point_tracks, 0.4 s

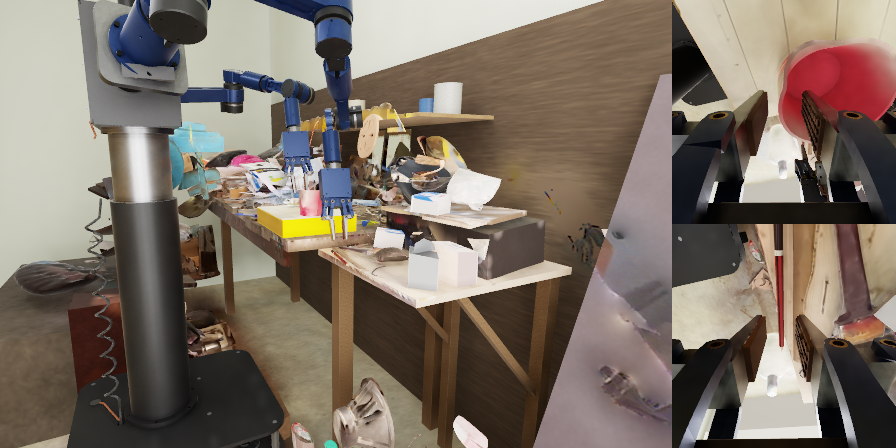R 8 29 1094, 8 99 -12, 96 -5 26, 24. L -113 -111 1268, 11 99 -7, 97 -9 23, 28. Camera 261, 0 -98 -18
0: (335.4, 191.4, 1.109)
1: (331.2, 234.9, 1.088)
2: (346.8, 234.0, 1.100)
10: (296.3, 151.7, 1.276)
11: (307.9, 188.2, 1.273)
12: (292.7, 189.4, 1.262)

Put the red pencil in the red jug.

10: (296.5, 143.4, 1.272)
11: (308.2, 180.1, 1.269)
12: (292.5, 181.1, 1.258)
